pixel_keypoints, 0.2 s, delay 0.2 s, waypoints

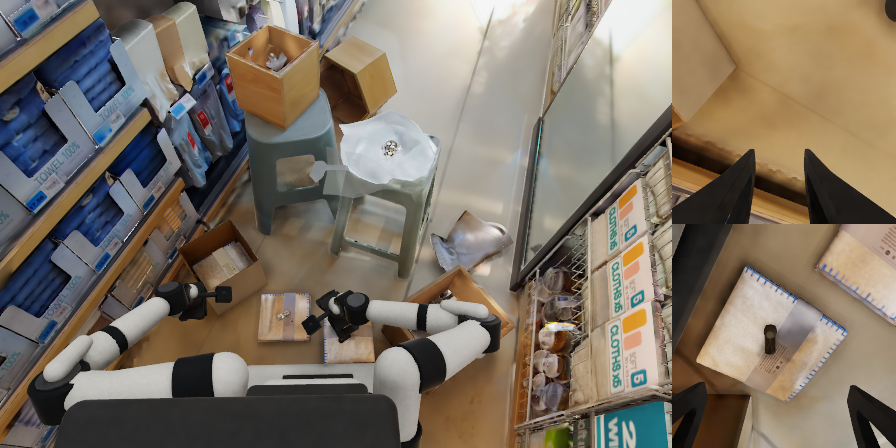R -2 297 1191, -8 58 81, -54 -71 46, 90. L -394 256 1140, -1 55 84, 19 82 -53, 31. Camera 1359, 1 -55 -84

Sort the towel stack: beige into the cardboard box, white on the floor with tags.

done
